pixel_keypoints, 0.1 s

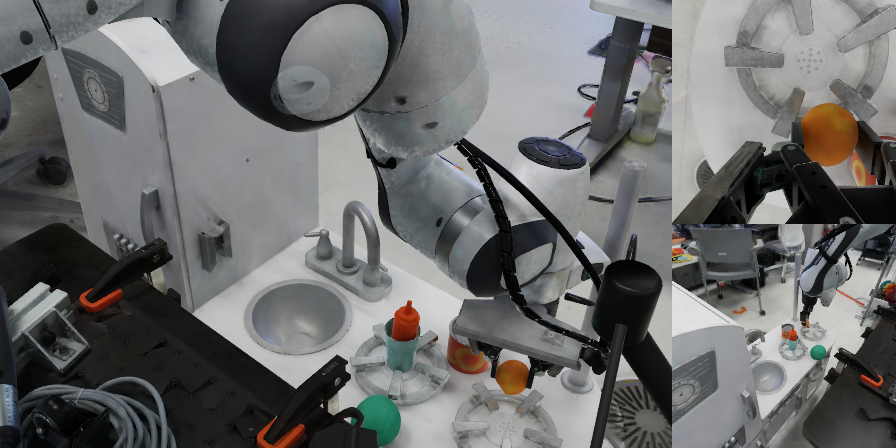R 228 192 974, 3 77 64, -92 -23 32, 42. Camera 809, 0 -80 -60

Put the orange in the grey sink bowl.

R669548444666659457648652443
